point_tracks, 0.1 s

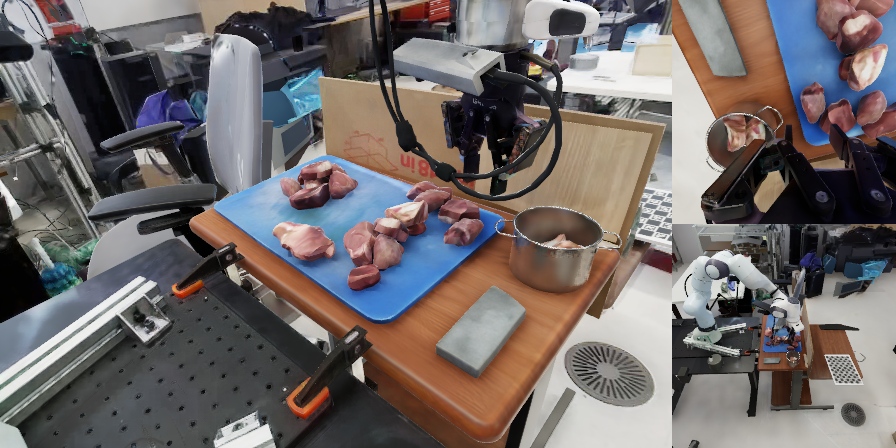R 192 -56 520, 10 83 54, -46 -45 77, 45. Camera 358, -11 -84 -54
0: (494.5, 86.1, 0.455)
1: (503.5, 190.0, 0.495)
2: (466.4, 171.8, 0.545)

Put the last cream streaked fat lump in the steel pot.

0: (454.9, 79.7, 0.467)
1: (464.9, 182.5, 0.505)
2: (436.9, 164.1, 0.558)
